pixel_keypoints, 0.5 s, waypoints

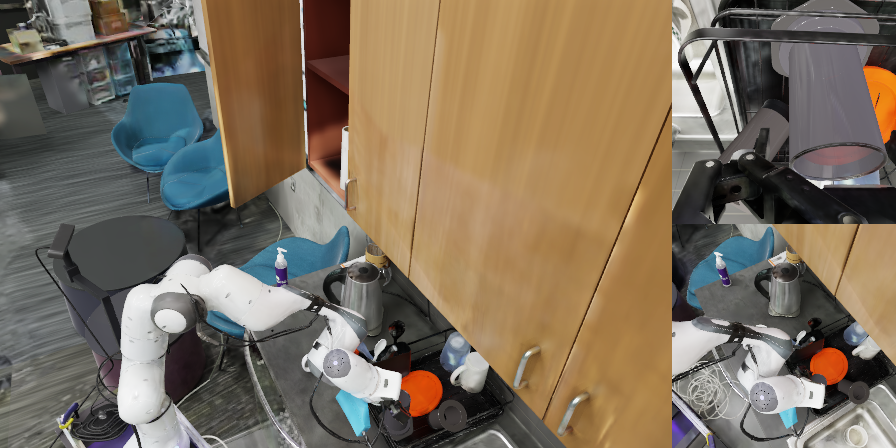R 177 500 1355, 52 53 67, -43 -52 74, 88. Camera 1341, 0 -82 -57

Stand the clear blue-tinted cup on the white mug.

R544748500570782512556753490
